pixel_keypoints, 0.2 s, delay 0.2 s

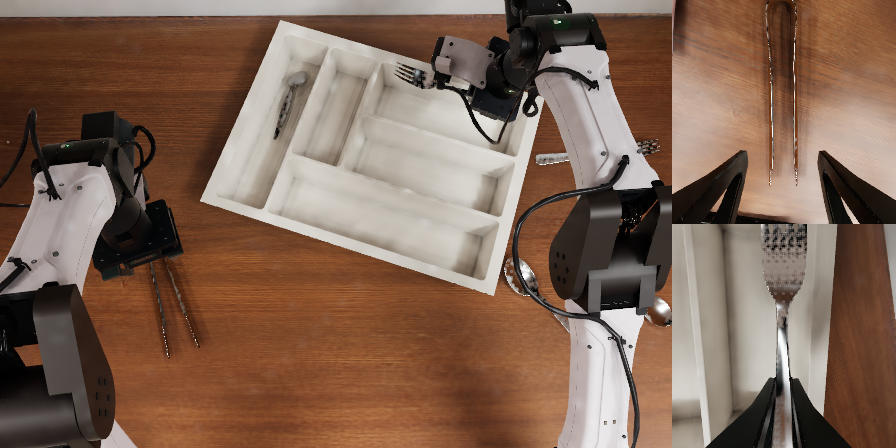R 208 -190 943, -18 5 98, 31 -95 11, 12. L -250 50 866, 2 44 90, 94 -32 13, 57. Camera 903, 2 -34 -94

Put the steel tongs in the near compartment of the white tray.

R675281511637323510641305509 L291500515348543513290572513
